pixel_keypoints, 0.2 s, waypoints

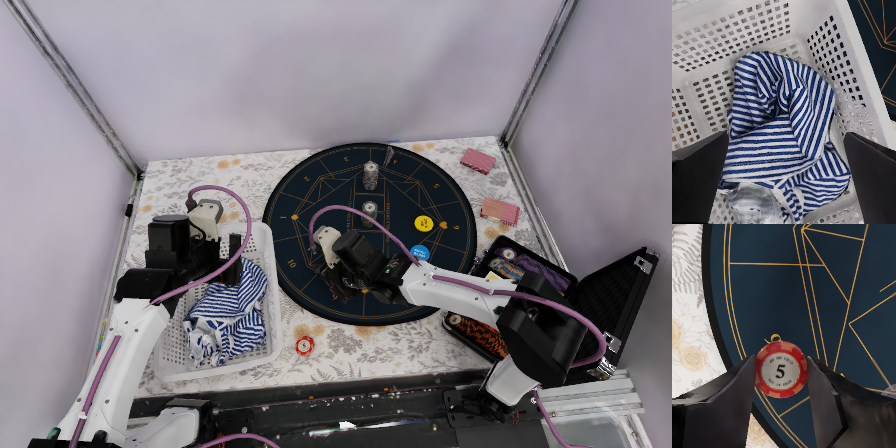R 5 136 917, -51 6 86, 62 -66 42, 39. L -247 82 840, 18 -20 96, 98 13 -15, 88. Camera 930, -2 -54 -84

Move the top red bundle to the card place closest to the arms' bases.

R556551582523551585536536573 L355586500409563499360552500
